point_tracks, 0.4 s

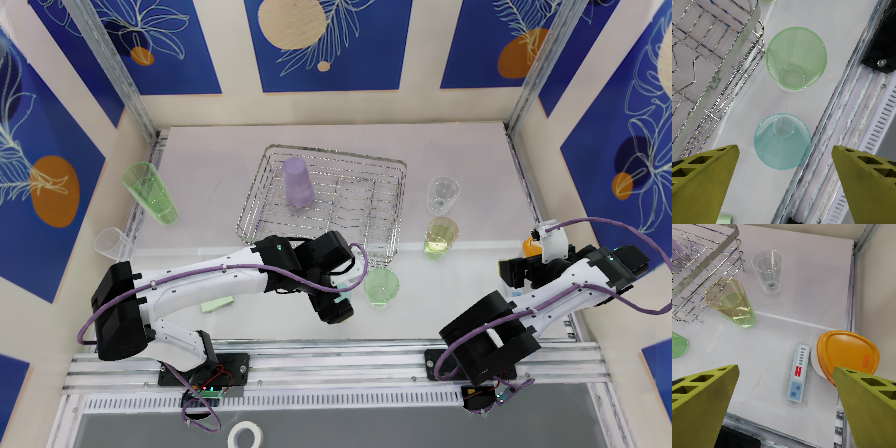R 414 76 859, -18 -20 96, 97 -23 13, 93. L -2 146 860, 38 33 86, 42 77 -48, 92. Camera 950, -1 -52 -85
0: (566.1, 277.3, 0.744)
1: (502.0, 265.0, 0.852)
2: (548.5, 252.8, 0.866)
10: (311.5, 278.8, 0.757)
11: (345.9, 313.0, 0.834)
12: (324.8, 269.4, 0.887)

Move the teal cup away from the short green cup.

0: (566.1, 277.3, 0.743)
1: (501.9, 265.2, 0.852)
2: (548.6, 252.9, 0.866)
10: (314.5, 281.5, 0.783)
11: (349.1, 314.1, 0.859)
12: (328.2, 271.3, 0.913)
